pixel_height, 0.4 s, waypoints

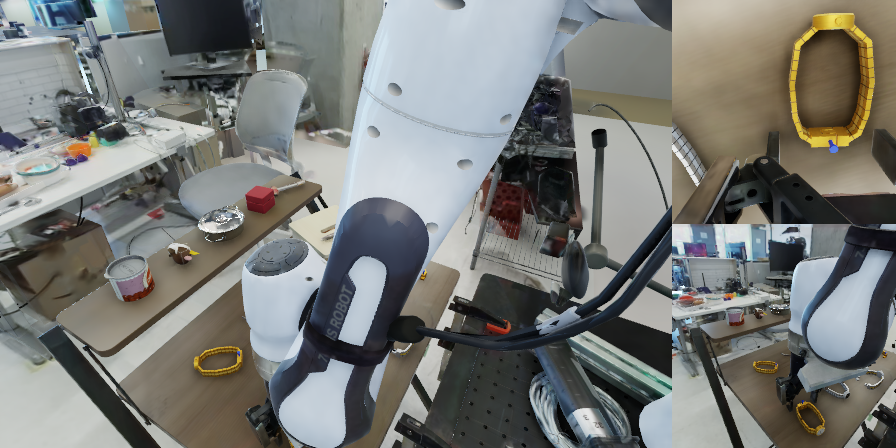R -63 598 314, 1 100 -1, -74 0 -67, 70. Camera 611, 0 56 83, 100 0 0

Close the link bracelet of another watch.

R298423018500500499499
